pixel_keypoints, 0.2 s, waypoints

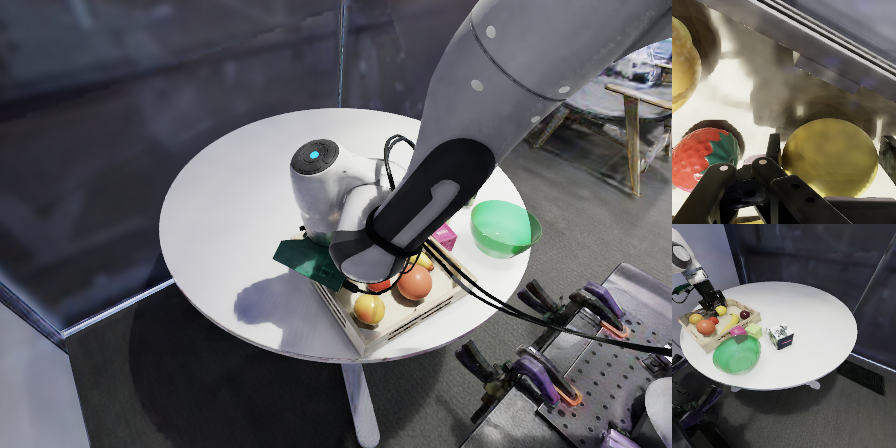R 8 94 743, 11 55 83, -85 -39 36, 73. Camera 613, 2 -71 -70

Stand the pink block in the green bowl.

R500501456524561462489534461
